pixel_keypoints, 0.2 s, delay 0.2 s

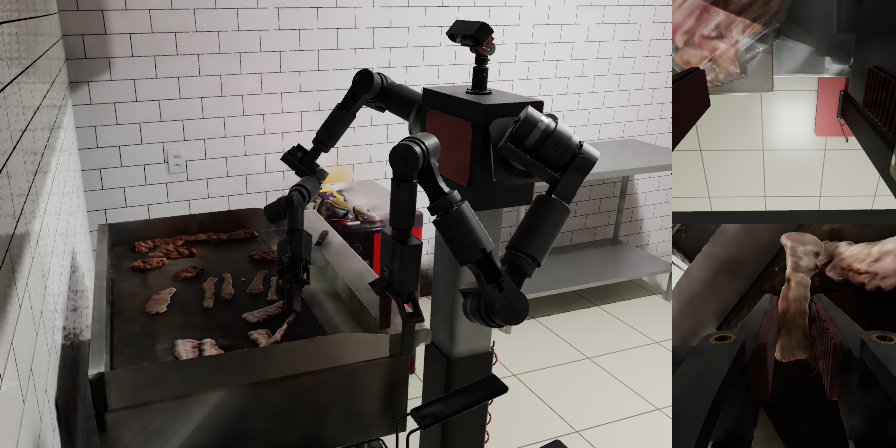R -106 201 1497, 1 73 -68, -77 44 46, 20. L 113 224 1198, -2 94 34, -35 -33 88, 86. Camera 756, 0 -94 -34

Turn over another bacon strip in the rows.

R455549488452598483453611486 L563591502547655502571696502
